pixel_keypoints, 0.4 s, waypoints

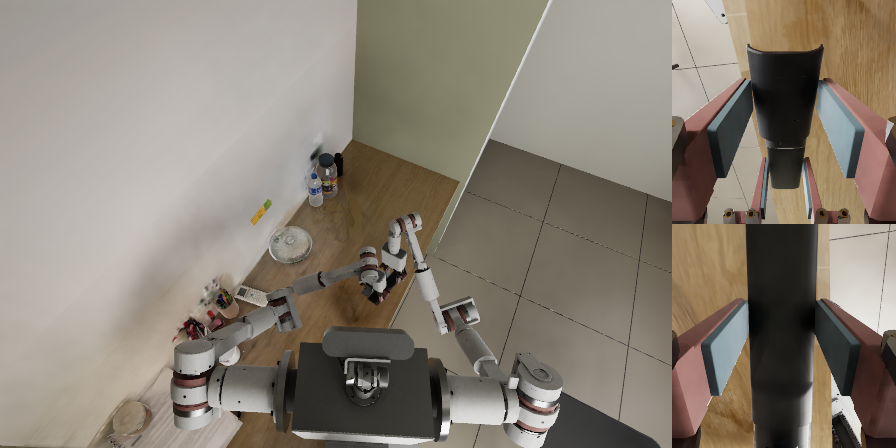R 218 208 1388, 10 63 77, 79 43 -45, 40. L 144 254 1298, 17 54 82, -79 -43 44, 40. Camera 1366, -1 -55 -84

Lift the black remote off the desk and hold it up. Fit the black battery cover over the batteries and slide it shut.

R557555500554579493559582506 L536589506537607499542611513
